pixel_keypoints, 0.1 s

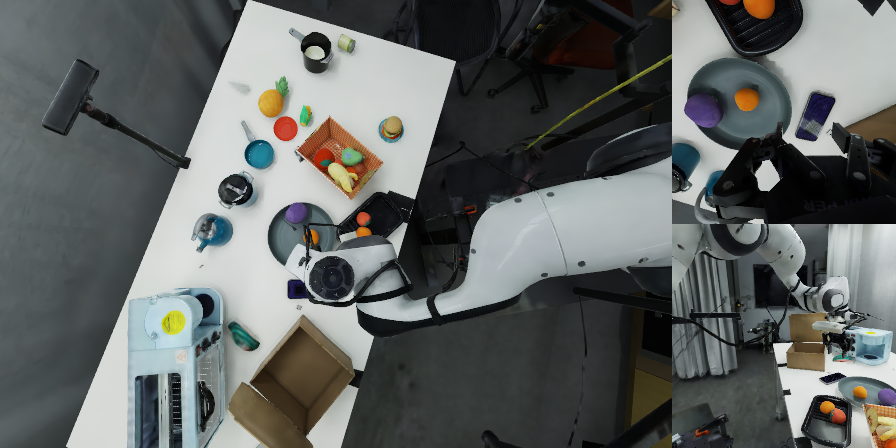R -45 142 695, -12 17 98, 30 95 -13, 69. Camera 886, 0 -10 -99

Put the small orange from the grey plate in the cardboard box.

R477549523474531519479570521
